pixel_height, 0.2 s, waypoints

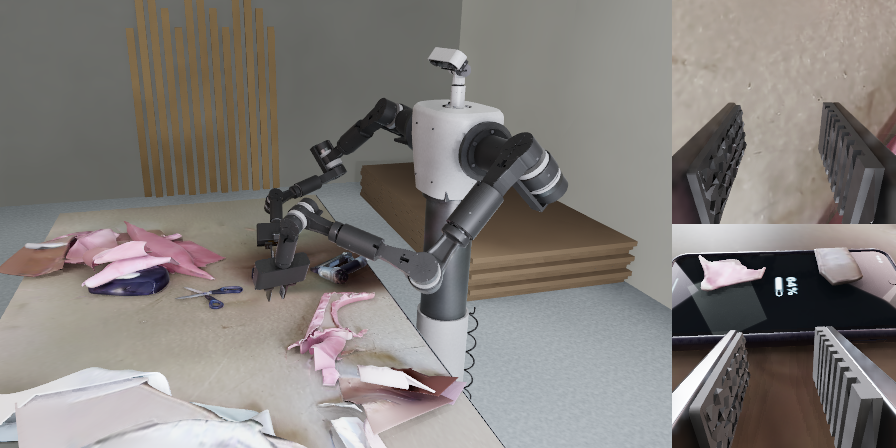R -210 843 1952, 8 59 -81, -100 0 -10, 28. L -170 759 1503, -21 88 42, 90 0 44, 35. Camera 874, 0 34 94, 100 0 0

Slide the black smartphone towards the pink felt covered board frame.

R277258031500500500503 L276295112501500500499
